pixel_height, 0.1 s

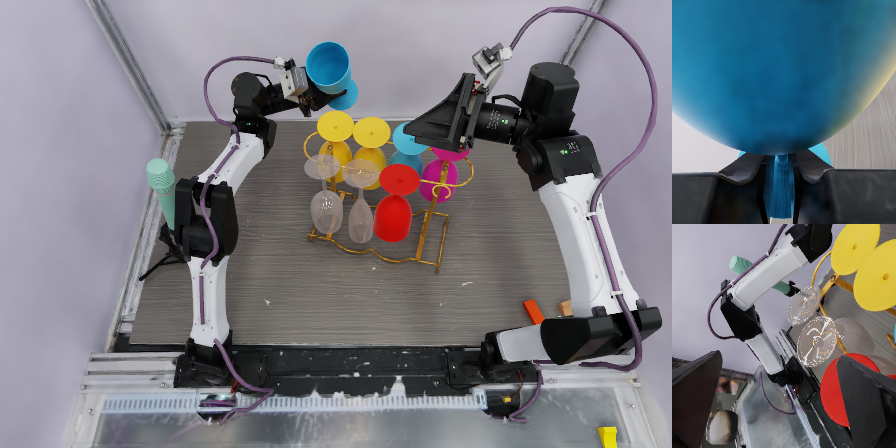R 126 518 472, -91 13 40, 34 80 50, 86. L -6 620 691, 97 -18 14, 20 46 -87, 9. Camera 965, -2 87 50, 100 2 0

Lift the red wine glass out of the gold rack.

R417139434514499491501 L338091318487496502491
